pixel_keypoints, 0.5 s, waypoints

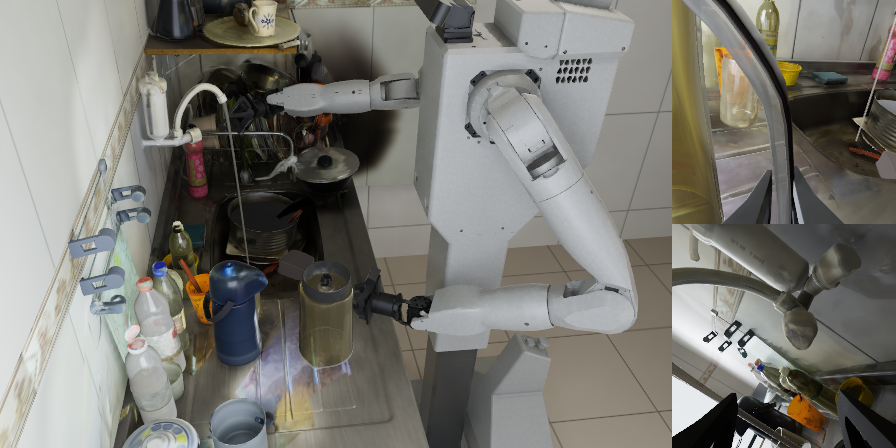R -333 -316 1939, -61 38 -69, -50 49 71, 62. L 14 180 1644, -93 -19 31, 36 -62 70, 12. Camera 1174, 0 -83 -56

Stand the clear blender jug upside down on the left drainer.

R419332500398333498387361502 L549623501507602498504610503
